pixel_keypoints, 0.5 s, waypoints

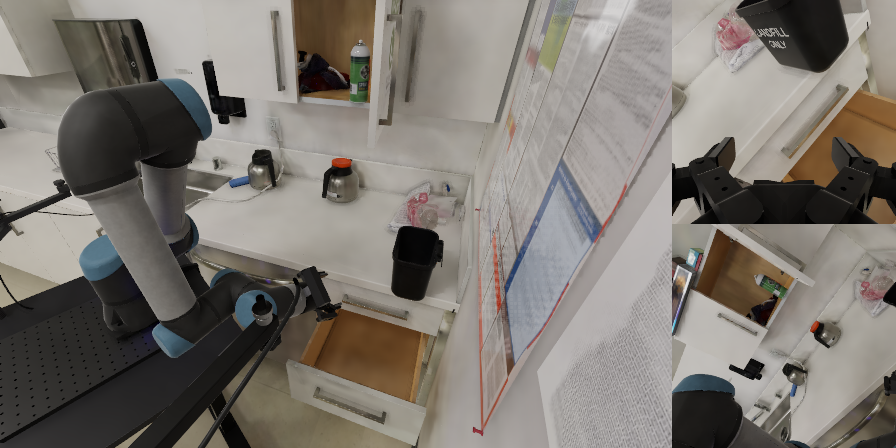R -13 185 884, 55 3 83, 43 85 -32, 85. Camera 770, 0 -82 -57

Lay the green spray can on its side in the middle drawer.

R463535523483504519504549509
